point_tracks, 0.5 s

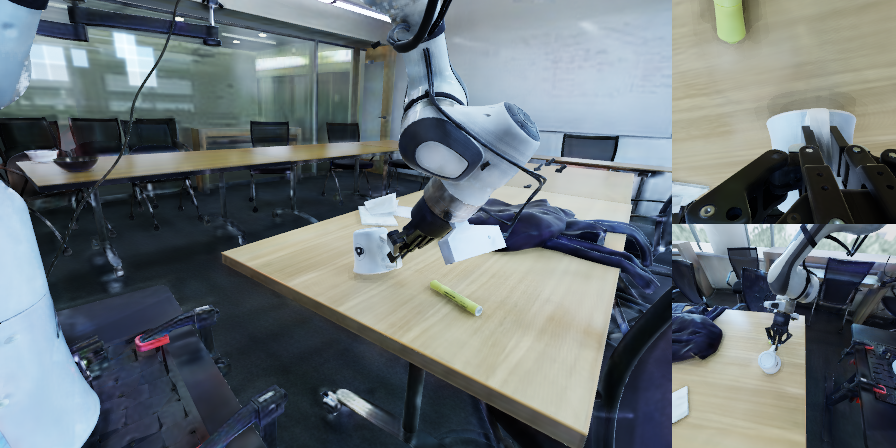R 123 63 707, -36 58 73, -84 14 -53, 16. Camera 345, 3 -95 -31
0: (429.2, 220.4, 0.619)
1: (403.0, 253.5, 0.716)
2: (389.9, 256.8, 0.698)

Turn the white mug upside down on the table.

0: (436.9, 240.8, 0.629)
1: (402.9, 261.6, 0.731)
2: (395.7, 263.5, 0.720)
